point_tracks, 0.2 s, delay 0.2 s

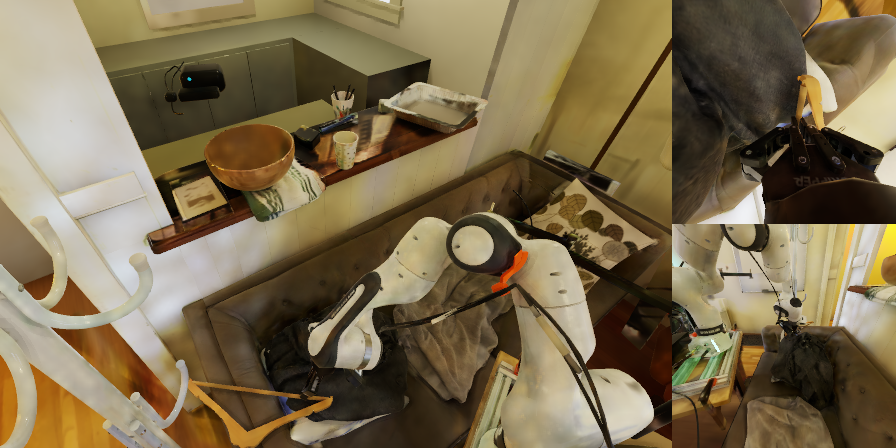R -88 488 990, -43 84 31, -12 29 -95, 10. Camera 1045, 0 -73 -69
0: (323.0, 363.5, 0.953)
1: (306.5, 389.5, 1.005)
2: (304.3, 397.5, 0.976)

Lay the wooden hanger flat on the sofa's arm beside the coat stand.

0: (321.4, 365.1, 0.959)
1: (304.2, 392.0, 1.006)
2: (302.9, 397.4, 0.987)
